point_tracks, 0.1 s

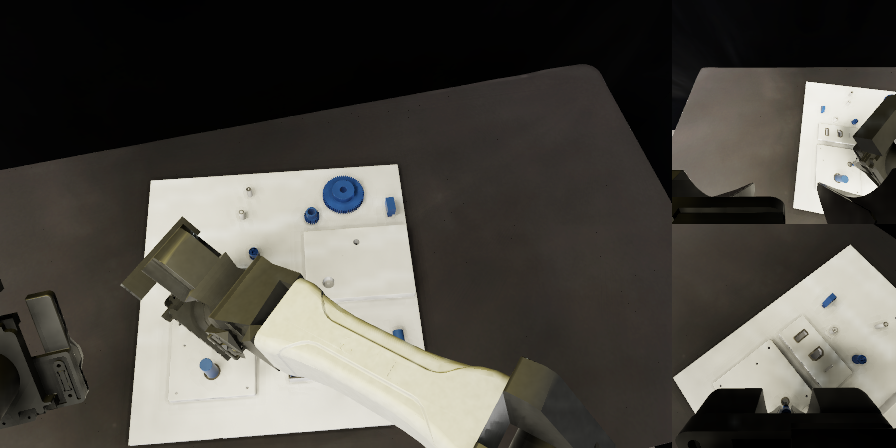R -130 136 708, -40 15 90, 56 -74 37, 10. L -288 137 542, -17 -30 94, 97 -21 11, 74. Camera 754, -1 -45 -89
0: (258.5, 334.9, 0.600)
1: (224.8, 342.1, 0.703)
2: (239.7, 322.9, 0.714)
10: (-14.9, 451.3, 0.429)
11: (86.1, 355.2, 0.547)
12: (-14.6, 378.4, 0.537)

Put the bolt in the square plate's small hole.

0: (257.5, 336.7, 0.603)
1: (226.4, 340.4, 0.708)
2: (236.4, 327.5, 0.716)
10: (-14.7, 451.5, 0.430)
11: (86.2, 355.4, 0.548)
12: (-14.5, 378.6, 0.537)
